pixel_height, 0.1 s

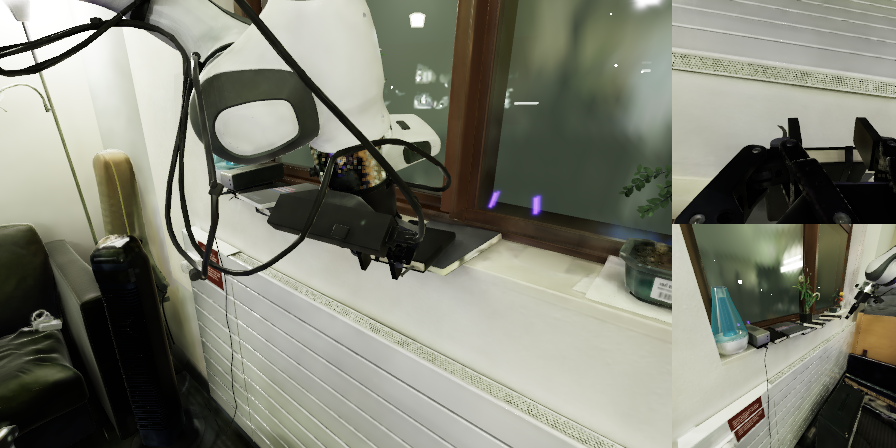R 58 235 461, 21 91 36, -84 -2 54, 44. Camera 264, -1 35 94, 100 2 0

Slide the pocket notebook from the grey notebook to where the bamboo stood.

R394259028501501497501
